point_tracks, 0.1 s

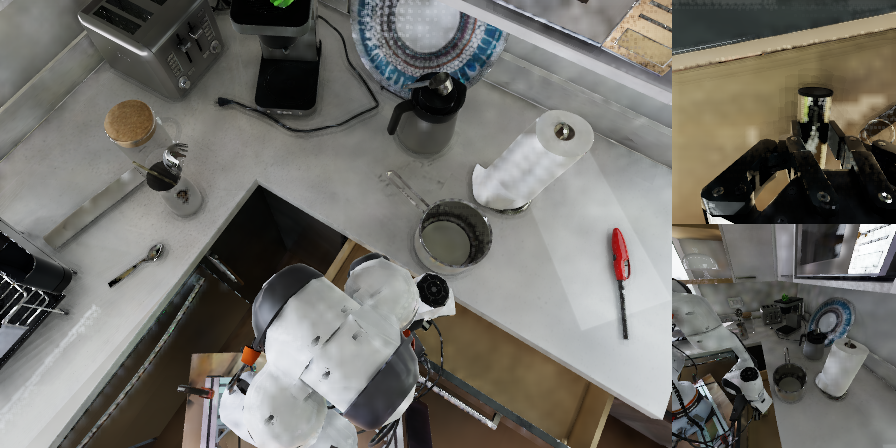R 185 249 1135, -2 35 94, -73 -65 22, 31. Camera 1015, 0 -34 -94
0: (411.7, 307.5, 1.023)
1: (410.3, 320.7, 1.130)
2: (396.1, 307.9, 1.141)

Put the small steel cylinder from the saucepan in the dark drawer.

0: (412.5, 309.6, 1.023)
1: (413.9, 324.3, 1.128)
2: (395.7, 307.4, 1.144)
